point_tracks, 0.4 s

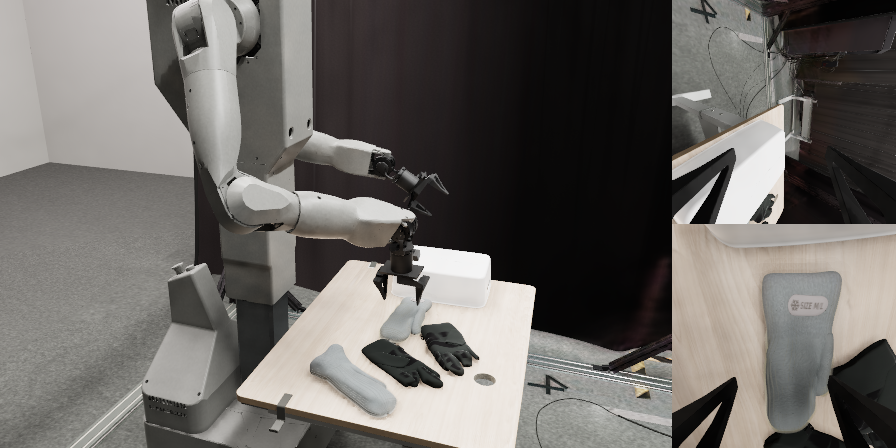R 174 198 1629, 4 90 42, 91 14 -38, 89. L 323 -67 1959, 80 59 -7, 50 -73 -46, 89. Base. Camera 813, 0 -94 -34
0: (401.6, 258.4, 1.578)
1: (382.1, 294.3, 1.650)
2: (421.2, 301.9, 1.608)
10: (406.5, 181.0, 1.967)
11: (446.8, 190.3, 1.933)
12: (427.2, 215.6, 1.984)
base: (0.000, 0.000, 0.000)

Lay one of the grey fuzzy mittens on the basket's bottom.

0: (403.3, 265.2, 1.568)
1: (383.6, 301.3, 1.639)
2: (423.0, 309.1, 1.597)
10: (406.5, 181.1, 1.967)
11: (446.8, 190.2, 1.933)
12: (427.0, 215.8, 1.984)
